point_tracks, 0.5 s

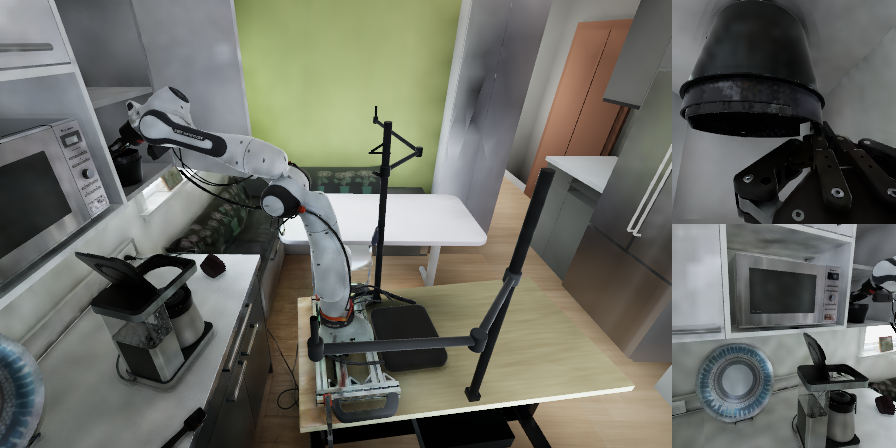R -766 -222 1072, -82 53 23, 8 50 -86, 5. Camera 976, 0 -87 -50
0: (130.9, 136.4, 1.044)
1: (108.8, 156.3, 1.083)
2: (104.7, 158.7, 1.061)

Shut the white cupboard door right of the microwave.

0: (130.3, 136.1, 1.044)
1: (109.6, 155.6, 1.089)
2: (103.3, 159.4, 1.055)
